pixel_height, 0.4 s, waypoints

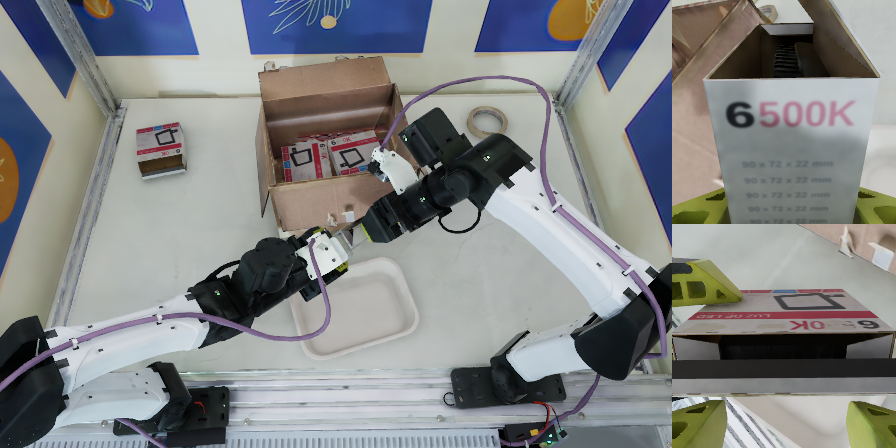R 70 693 405, -54 84 9, 68 36 64, 50. L -8 751 391, 65 39 65, 55 35 -76, 37. Camera 942, -1 86 51, 100 1 0

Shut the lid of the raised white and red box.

R369226227498498499499 L336249193500500499489
